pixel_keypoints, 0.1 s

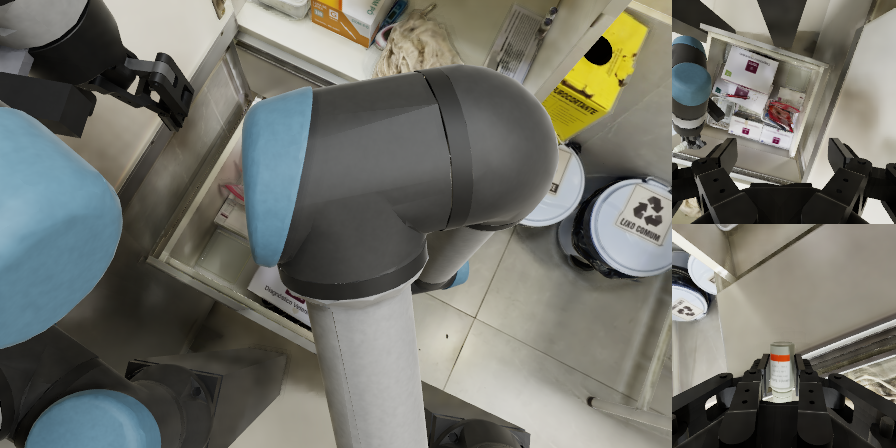R 134 -113 838, 56 -46 69, -57 -82 -9, 21. L -196 -108 454, -1 23 97, -98 -18 4, 79. Camera 758, 0 -23 -97

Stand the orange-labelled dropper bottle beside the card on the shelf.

R548449453587391436578378439 L227216500245318500349346500
